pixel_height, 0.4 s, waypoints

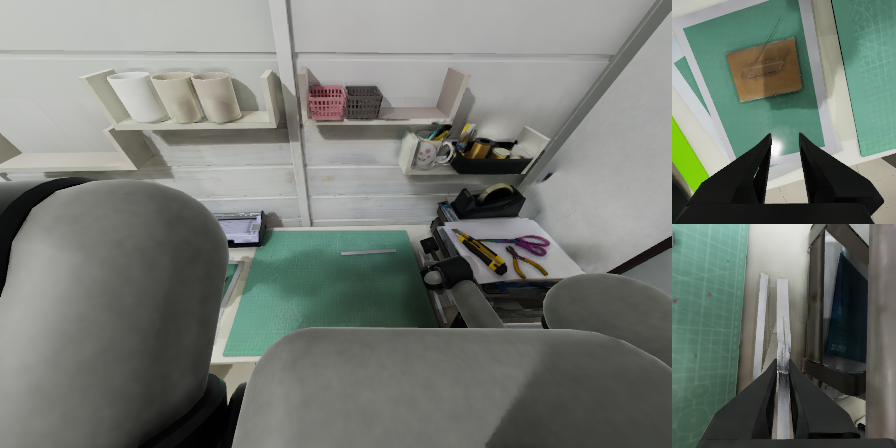R 347 601 365, 38 79 48, 88 -47 8, 13. L -413 580 245, 7 97 24, 96 0 -28, 34. Base. Camera 646, 1 72 70, 100 -1 0

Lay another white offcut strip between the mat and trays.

R444274045502507498498 L185306066500500500501 B500500500
